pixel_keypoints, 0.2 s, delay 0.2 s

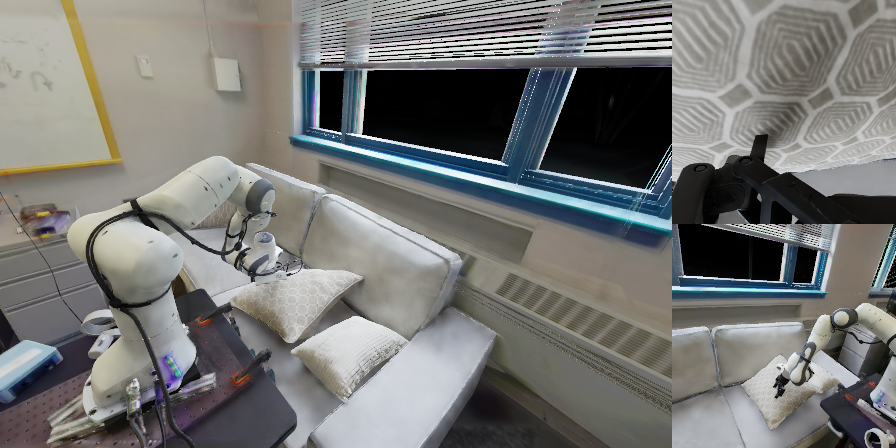R -339 286 1315, -16 69 71, -94 12 -32, 85. Camera 998, 4 -90 -44

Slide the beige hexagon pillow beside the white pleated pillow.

R429558480440578481418584479
